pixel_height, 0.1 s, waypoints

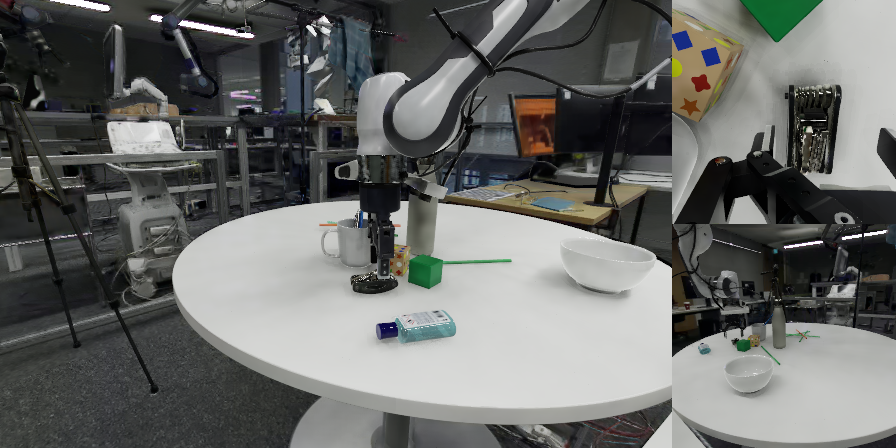R 84 259 633, 2 100 -2, 5 -3 -100, 78. Camera 305, 0 26 97, 100 -1 0

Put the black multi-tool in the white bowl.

R374273036503501503500
